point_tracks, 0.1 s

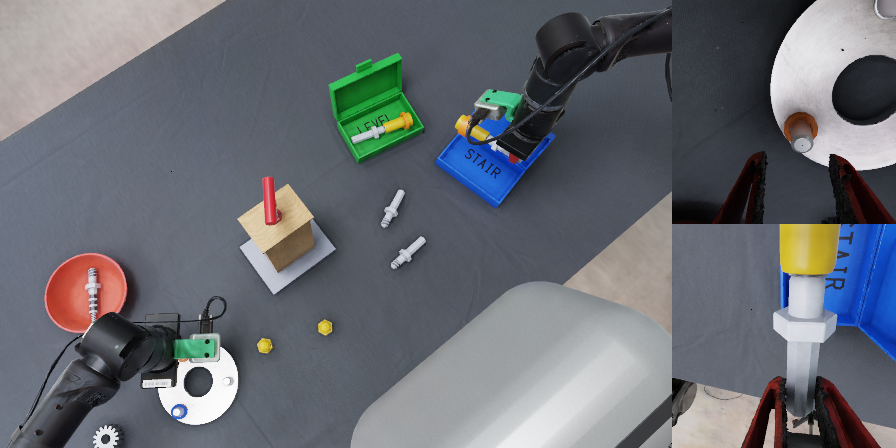R 298 -111 821, 4 44 90, 64 -70 32, 13. L -268 210 833, -1 27 96, 3 96 -27, 37. Camera 919, 0 -28 -96
0: (543.7, 107.6, 0.713)
1: (514.1, 162.3, 0.816)
2: (524.9, 148.8, 0.826)
10: (148.0, 349.4, 0.718)
11: (172.6, 369.8, 0.826)
12: (174.5, 333.9, 0.841)

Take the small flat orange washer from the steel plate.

0: (532.9, 119.2, 0.752)
1: (508.8, 168.2, 0.855)
2: (515.1, 160.5, 0.862)
10: (152.5, 353.7, 0.743)
11: (176.4, 372.9, 0.851)
12: (178.4, 338.0, 0.866)
